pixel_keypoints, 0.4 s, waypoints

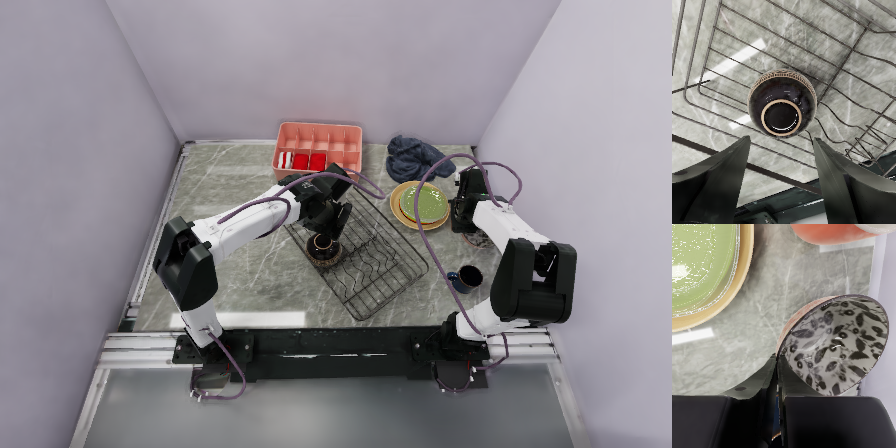R 377 14 901, 27 8 96, 96 -4 -26, 4. L -33 17 817, 16 16 97, 89 40 -22, 68. Camera 857, 2 -51 -86

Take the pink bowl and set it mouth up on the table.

R631507503624514500629515502 L477498500503520499473499501
